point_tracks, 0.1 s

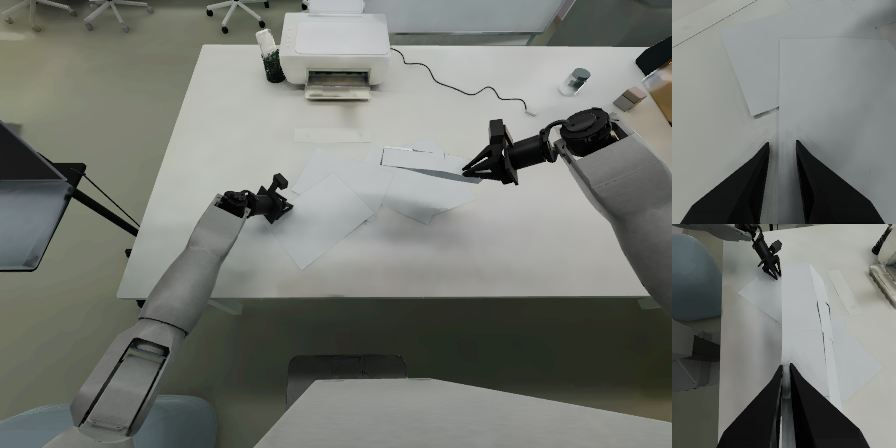R 313 -125 647, -70 19 69, 19 -88 44, 9. L -160 -65 894, 54 -9 84, 65 68 -34, 32. Base. Head 0 63. Camera 786, 1 -45 -89
0: (528.7, 152.3, 0.564)
1: (468.6, 176.1, 0.640)
2: (468.4, 166.4, 0.653)
10: (258.3, 205.2, 0.793)
11: (291.6, 209.3, 0.885)
12: (282.3, 198.8, 0.903)
base: (0.000, 0.000, 0.000)
head: (0.000, 1.103)

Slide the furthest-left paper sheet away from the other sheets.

0: (528.5, 152.3, 0.564)
1: (468.5, 174.7, 0.642)
2: (468.3, 168.0, 0.651)
10: (258.2, 205.0, 0.795)
11: (291.5, 209.0, 0.886)
12: (282.2, 198.6, 0.904)
base: (0.000, 0.000, 0.001)
